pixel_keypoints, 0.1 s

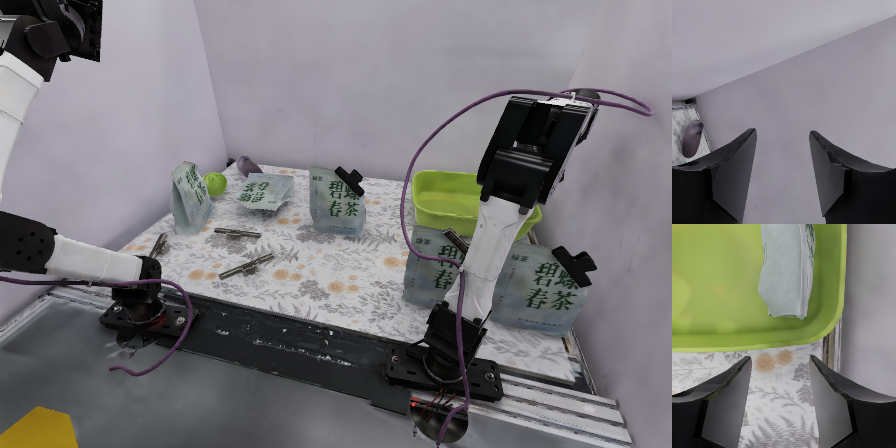R 471 -104 801, 17 19 97, 97 15 -20, 48. L -450 -368 598, -48 -56 68, 36 -83 -43, 48. Camera 576, -1 -82 -57

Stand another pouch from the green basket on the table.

R716401496679423499712428494 L256218500258169498257234502
